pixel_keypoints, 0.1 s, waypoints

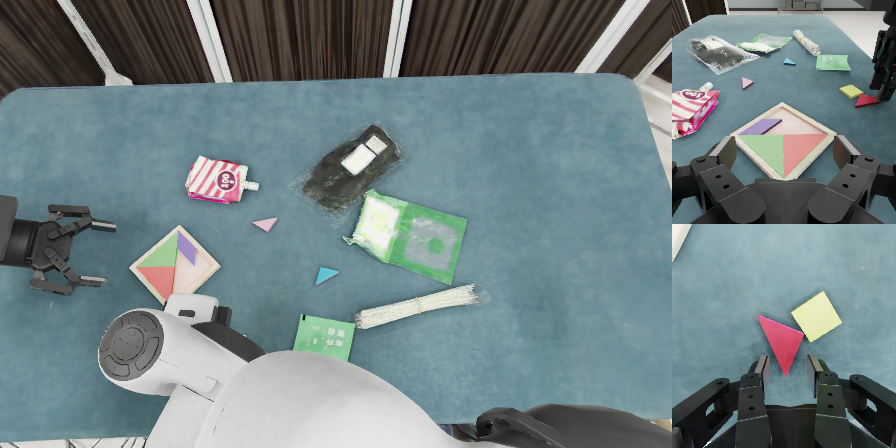R -199 240 765, 1 37 93, 100 8 -4, 34. L -383 50 785, 90 16 41, 1 93 -38, 85. Camera 833, 0 -37 -93

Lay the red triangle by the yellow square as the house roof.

R358709511365718509394721509 L190529500267589501277501500
